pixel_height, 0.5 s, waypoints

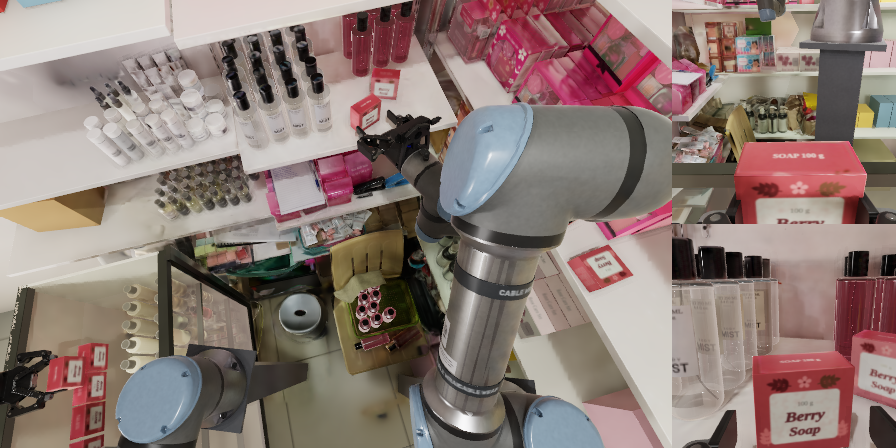R 62 595 550, -50 13 85, 86 -1 51, 88. L -719 820 -25, 93 26 24, 25 0 -97, 69. Camera 937, -4 91 41, 100 5 0

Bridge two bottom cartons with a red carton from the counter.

R366114338500500500460 L068374107500501500519
